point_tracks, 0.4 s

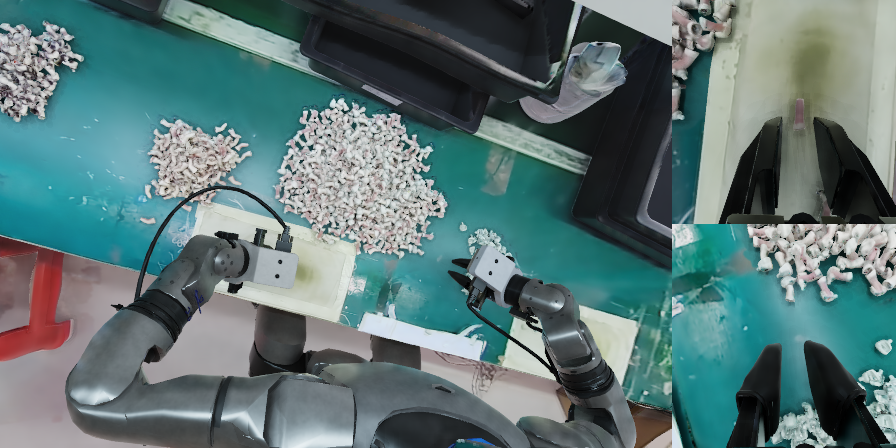R 203 76 744, -66 -24 71, 51 -84 19, 16. L -106 62 710, 36 10 93, -19 98 -3, 21. Camera 735, 20 0 -98
0: (522.6, 293.0, 0.659)
1: (450.0, 277.2, 0.741)
2: (459.6, 259.3, 0.748)
10: (227.7, 260.2, 0.599)
11: (268.9, 274.2, 0.709)
12: (273.7, 249.7, 0.711)

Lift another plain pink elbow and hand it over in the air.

0: (505.6, 287.0, 0.660)
1: (436.4, 270.7, 0.745)
2: (446.6, 252.0, 0.750)
10: (228.7, 260.3, 0.603)
11: (268.9, 274.4, 0.714)
12: (274.1, 249.8, 0.715)
